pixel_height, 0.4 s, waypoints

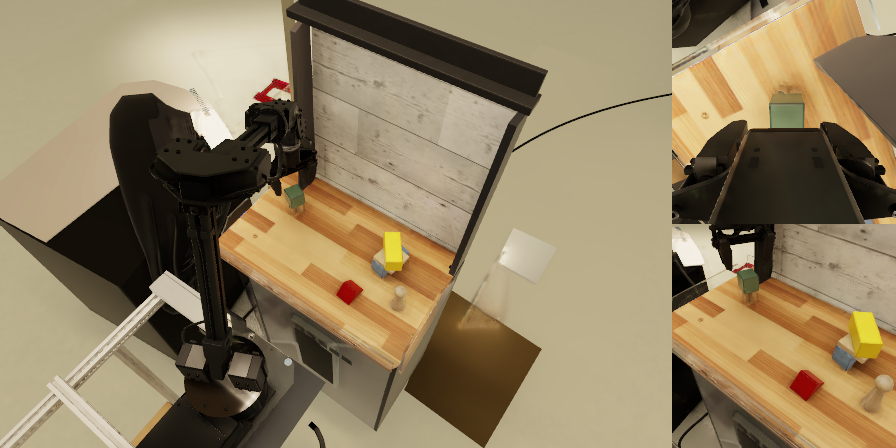R -82 631 532, -1 100 -2, 88 2 48, 51. Camera 717, -1 82 57, 100 1 0

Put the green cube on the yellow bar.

R293193051500501500501
